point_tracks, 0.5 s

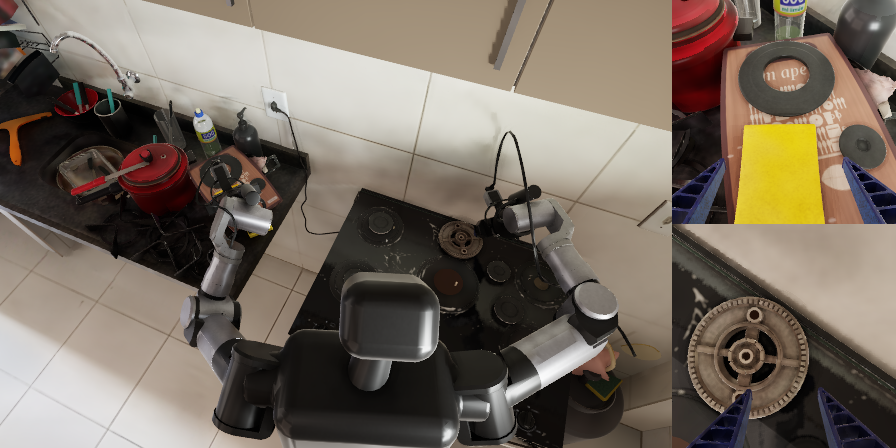R 459 23 1273, -10 9 99, 97 -20 12, 52. L -318 -95 1230, -36 -31 88, 89 -41 21, 94. Camera 1162, -1 -54 -84
0: (503.0, 228.3, 1.154)
1: (472.7, 233.8, 1.269)
2: (494.3, 229.2, 1.277)
10: (235.9, 203.2, 1.124)
11: (248.0, 185.2, 1.242)
12: (212.3, 200.1, 1.218)

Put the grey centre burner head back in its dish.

0: (492.8, 229.4, 1.173)
1: (463.9, 234.7, 1.288)
2: (485.1, 230.3, 1.296)
10: (235.7, 203.6, 1.125)
11: (247.8, 185.5, 1.243)
12: (211.8, 200.3, 1.218)
